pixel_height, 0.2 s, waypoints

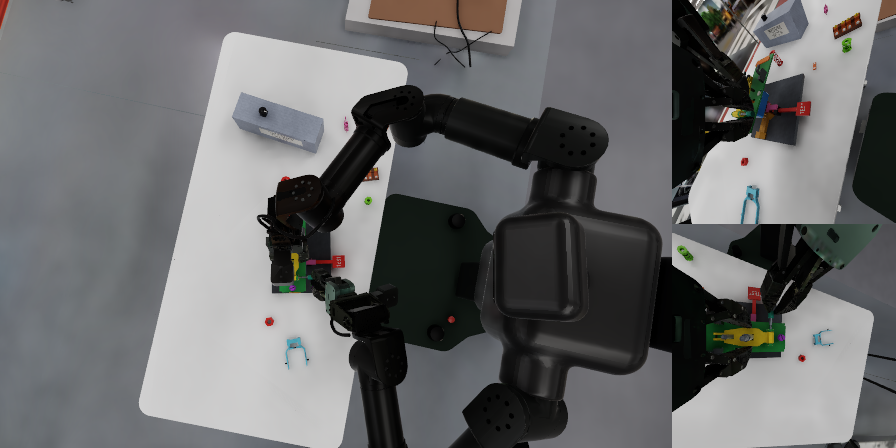R -112 1065 17, 0 94 -34, -100 -2 -3, 37. L -53 1064 -33, -49 82 30, 0 34 -94, 12. Camera 1193, 1 99 11, 100 -1 0

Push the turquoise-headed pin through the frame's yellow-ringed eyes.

R291260128500500500463 L310279130500500500488
